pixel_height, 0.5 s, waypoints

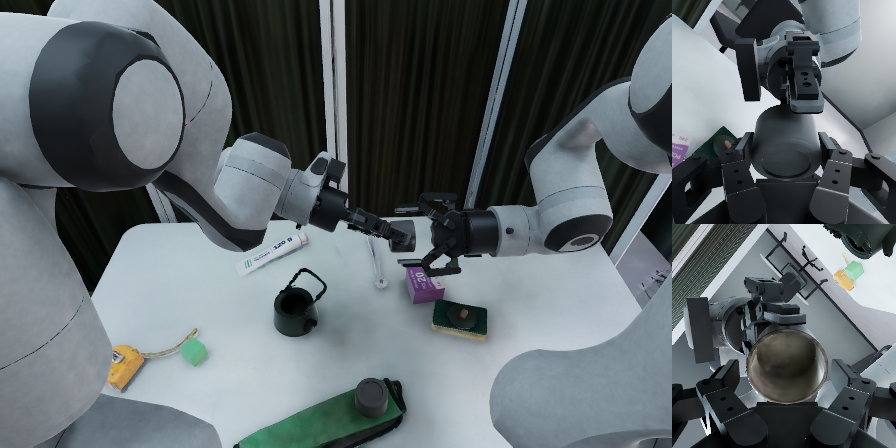R 95 530 541, -100 -2 -5, 2 71 -71, 80. L 92 540 550, 92 30 -25, 3 -70 -71, 54. Camera 781, -2 68 73, 100 3 0

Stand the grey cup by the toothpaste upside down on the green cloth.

R404236244500503498501 L399236243500501499460
